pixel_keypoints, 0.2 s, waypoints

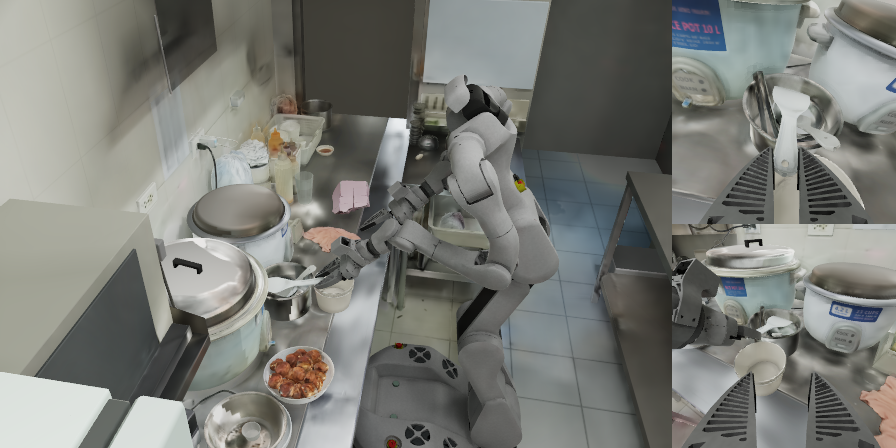R 109 37 2036, -78 61 13, -29 -55 79, 73. L -56 190 1969, -70 48 52, 4 -71 70, 32. Camera 1402, 0 -83 -56

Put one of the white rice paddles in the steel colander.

R559484500537528498527504502 L511552492485568490484583494
